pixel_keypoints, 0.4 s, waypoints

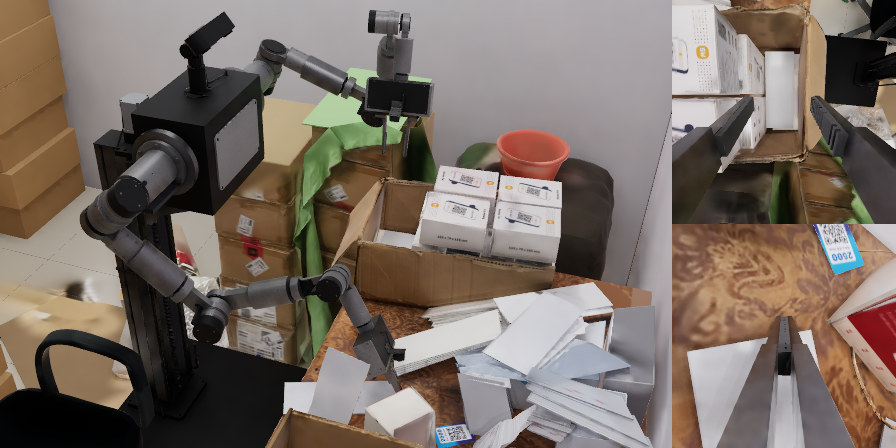R 146 382 1768, 46 88 14, -19 25 -95, 0. L 146 -184 2001, -6 94 32, -97 -14 21, 48. Camera 1331, 0 -83 -56

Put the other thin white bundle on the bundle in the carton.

R538677503561743504560749504 L562318499543387499572393498
